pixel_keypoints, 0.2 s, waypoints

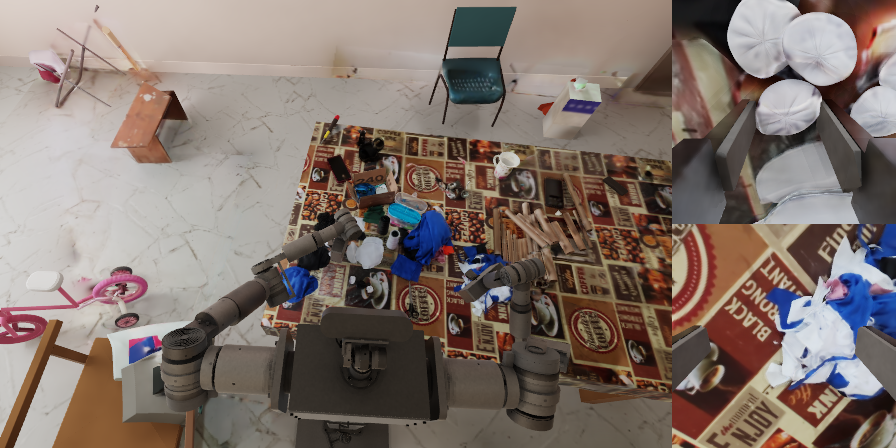R 486 224 1271, 2 26 97, 80 -58 14, 80. L 22 125 1466, 0 52 86, 29 -82 49, 32. Camera 1331, 0 -52 -86

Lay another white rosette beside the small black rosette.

R646587500623605500644580500 L506521494506536493503549497
